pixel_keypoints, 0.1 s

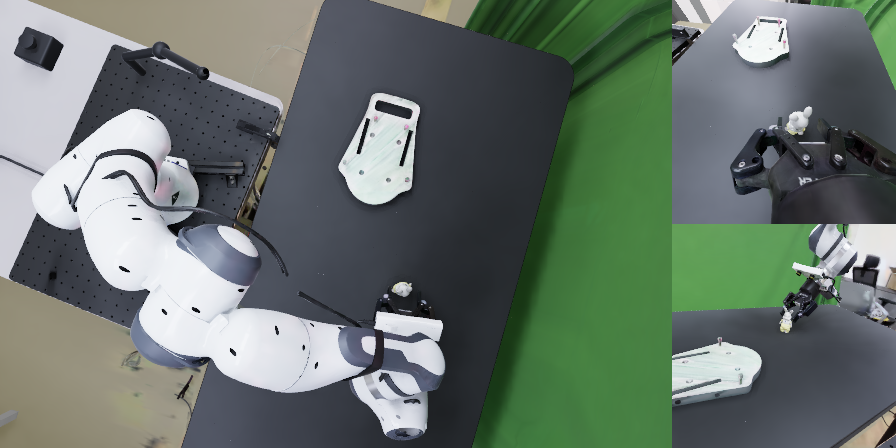R 162 163 1118, 10 -65 75, 99 14 -1, 66. Camera 1187, 0 -7 -100

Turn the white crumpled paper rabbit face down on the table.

R567664499558600499577604499
